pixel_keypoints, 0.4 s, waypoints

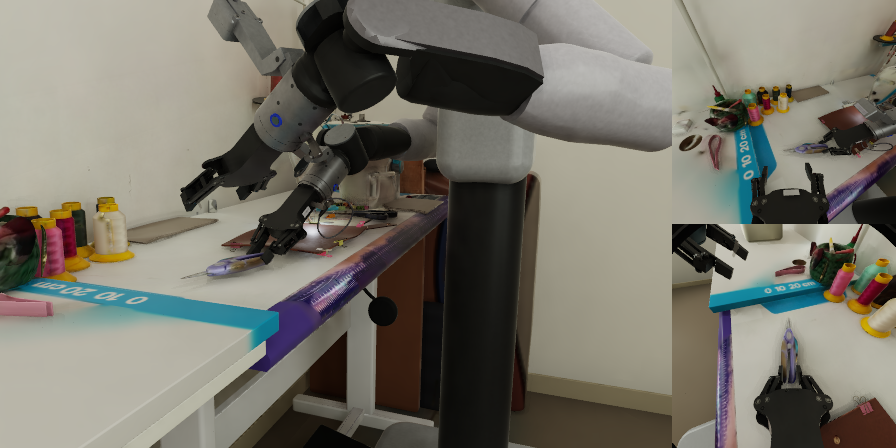R -116 46 861, -52 71 -47, -76 -13 64, 24. L -142 -35 668, -57 46 68, 70 -16 70, 70. Camera 224, 0 -98 -19

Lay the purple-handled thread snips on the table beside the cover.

R469475501432557510423554492
